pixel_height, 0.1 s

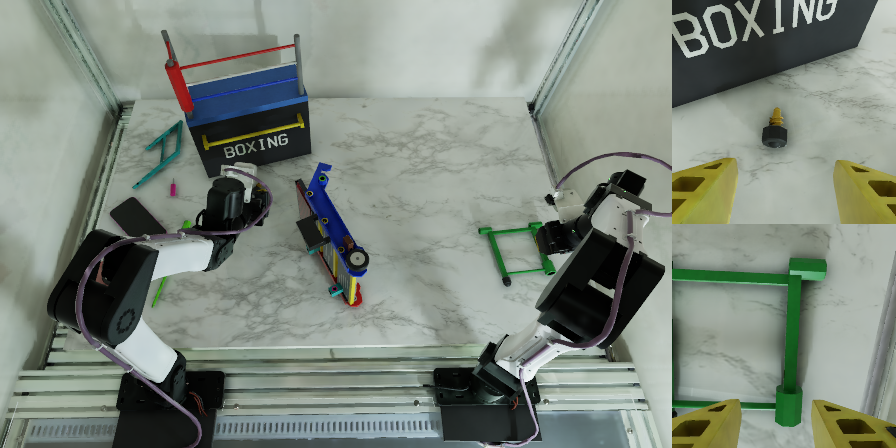R 468 861 454, -4 96 29, 98 -1 17, 34. L -187 854 573, 13 51 85, 99 -1 -14, 48. Camera 946, 0 87 50, 100 -1 0

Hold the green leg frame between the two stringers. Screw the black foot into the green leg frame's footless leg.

R560247081492506500499 L249200066503503500499
